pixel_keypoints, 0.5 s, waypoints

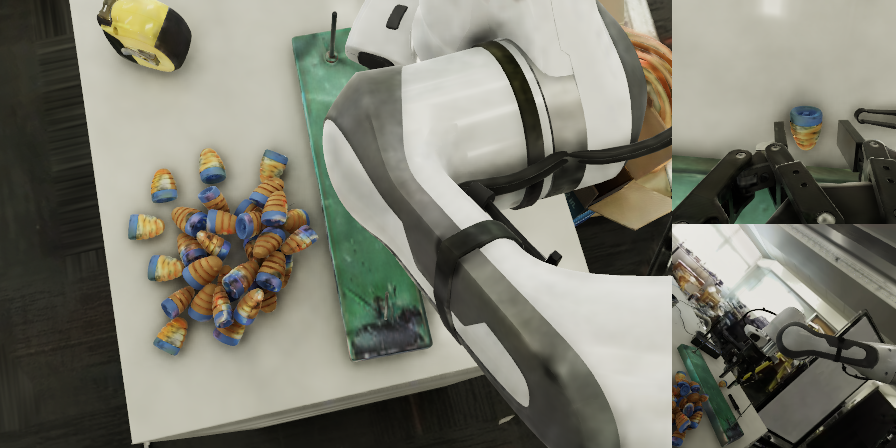R 96 -70 713, 0 28 96, 34 90 -26, 43. Camera 700, 0 -26 -97

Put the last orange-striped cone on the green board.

R616318525586356520609433524
